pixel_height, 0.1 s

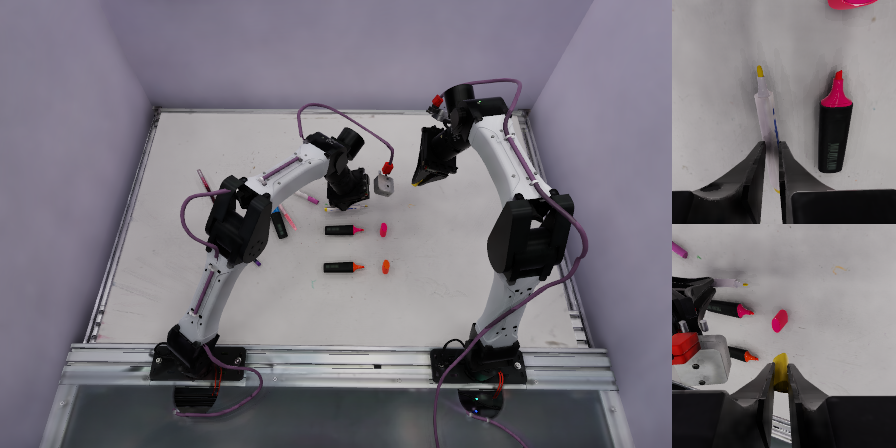R 189 779 542, -35 91 23, 93 37 -2, 12. L 23 905 546, 38 92 2, -2 3 -100, 10. Camera 954, 0 88 48, 100 0 0

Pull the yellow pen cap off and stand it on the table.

R424178178499500478488 L343212027496500504490
